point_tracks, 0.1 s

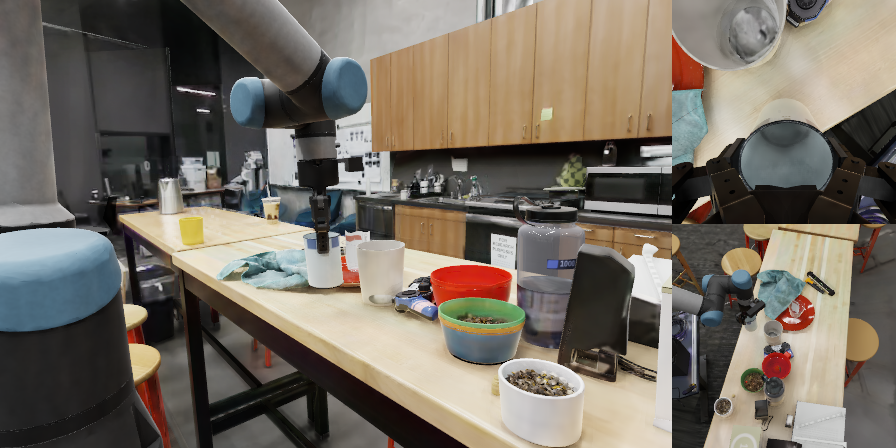R -25 36 768, 6 99 15, 6 15 -99, 68. Camera 291, -5 -99 -15
0: (318.6, 179.0, 0.750)
1: (322.0, 238.7, 0.811)
2: (323.3, 247.8, 0.725)

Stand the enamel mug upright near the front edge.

0: (318.9, 191.0, 0.753)
1: (322.5, 251.8, 0.795)
2: (323.1, 257.3, 0.747)
